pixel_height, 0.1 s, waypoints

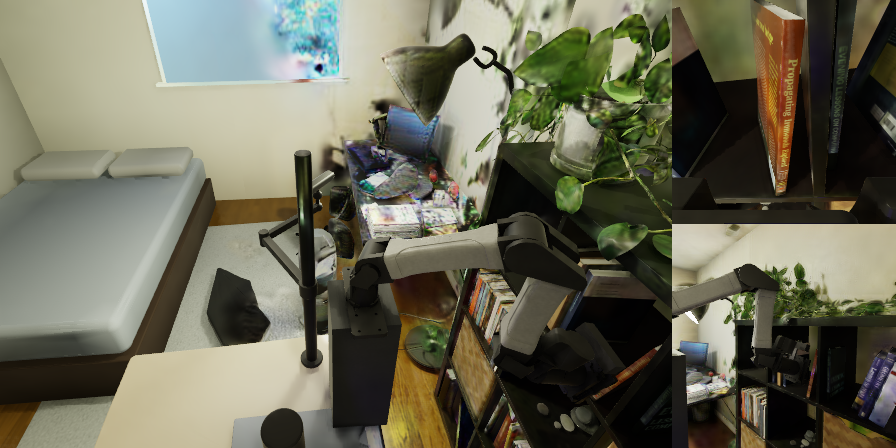R 545 733 469, 93 34 16, 12 13 -98, 38. Camera 838, 0 56 83, 100 0 0

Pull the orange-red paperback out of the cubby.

R593389085499500500499
